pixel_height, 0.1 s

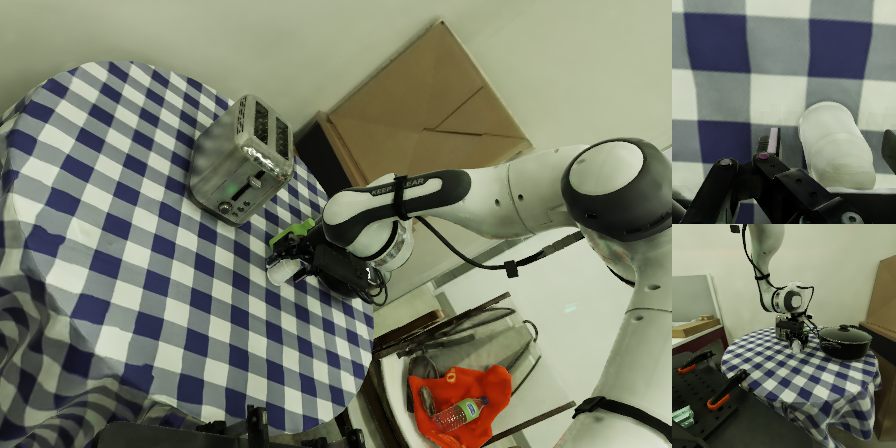R 441 575 687, 0 100 0, -99 0 -16, 75. Camera 601, 47 44 77, 68 -73 0

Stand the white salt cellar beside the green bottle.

R284272032499500500501
